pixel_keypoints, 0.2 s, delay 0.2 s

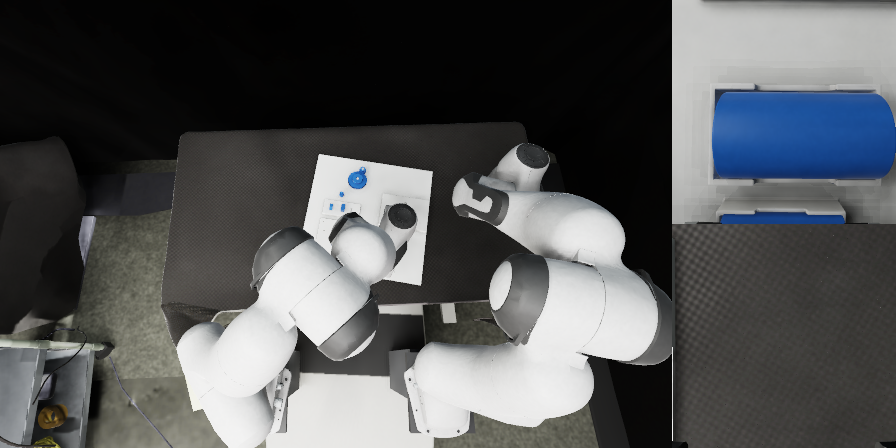R 416 -53 1087, 1 32 95, 98 16 -6, 76. L 155 72 1183, -1 33 95, 17 -93 32, 49. Camera 1173, 0 -32 -95

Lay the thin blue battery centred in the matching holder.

R665445500630468500667476500 L556517498552521497549549500
